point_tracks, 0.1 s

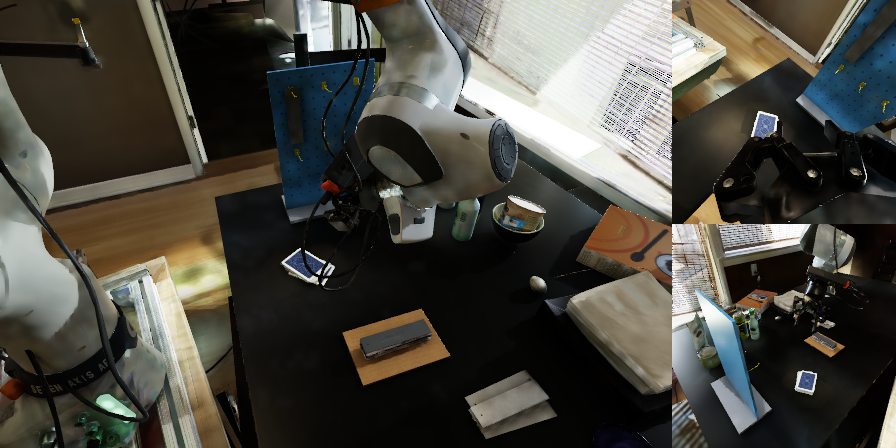R 5 -41 688, -52 11 85, 49 -78 40, 62. Camera 626, -2 -76 -65
0: (378.3, 190.4, 0.586)
1: (327.7, 219.2, 0.671)
2: (349.1, 186.0, 0.704)

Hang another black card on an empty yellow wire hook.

0: (385.3, 201.2, 0.574)
1: (337.2, 237.3, 0.658)
2: (353.7, 200.9, 0.693)
